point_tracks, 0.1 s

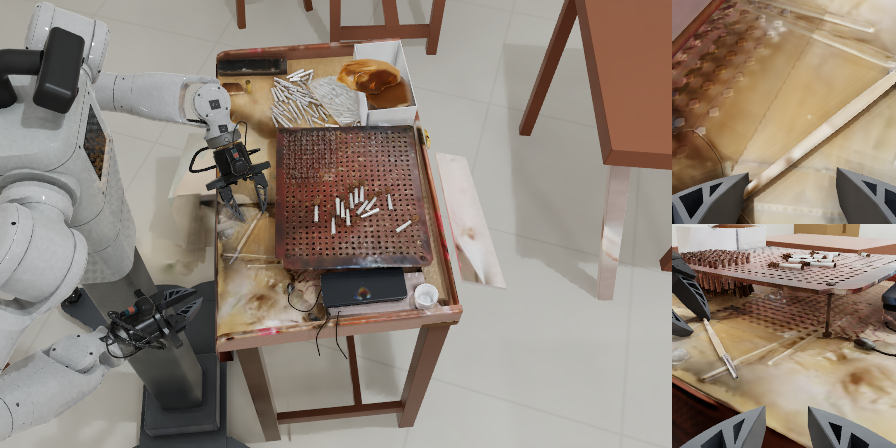R -284 151 1283, 73 -43 54, 67 63 -41, 21. L -190 -25 1443, 32 92 24, -89 38 -25, 52. Camera 1203, 0 -55 -84
0: (141.4, 330.0, 1.218)
1: (188.8, 292.5, 1.291)
2: (200.5, 306.1, 1.275)
10: (232.8, 162.9, 1.414)
11: (237.1, 218.7, 1.434)
12: (266.6, 206.8, 1.452)

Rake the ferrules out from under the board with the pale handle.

0: (141.4, 330.1, 1.218)
1: (188.8, 292.6, 1.291)
2: (200.5, 306.1, 1.275)
10: (230.7, 159.0, 1.420)
11: (234.8, 214.0, 1.441)
12: (261.0, 204.7, 1.455)
